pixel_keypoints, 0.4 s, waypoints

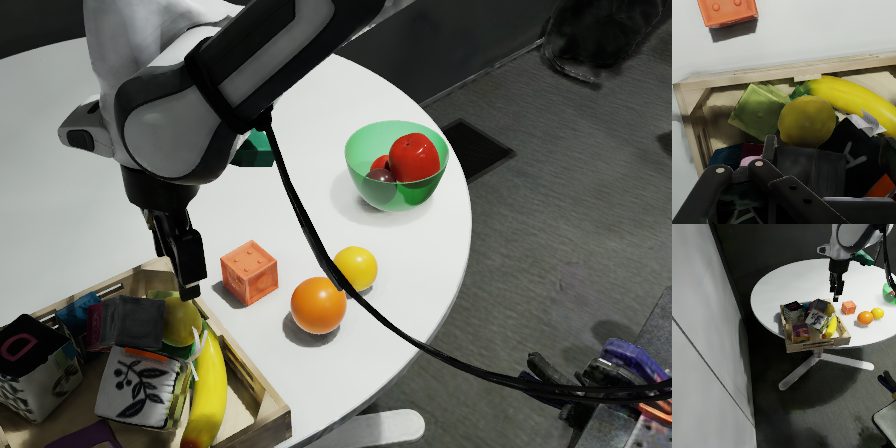R -173 53 919, 1 76 64, 47 57 -68, 76. Camera 824, 0 -74 -68

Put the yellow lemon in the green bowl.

R316450514319539514348620510
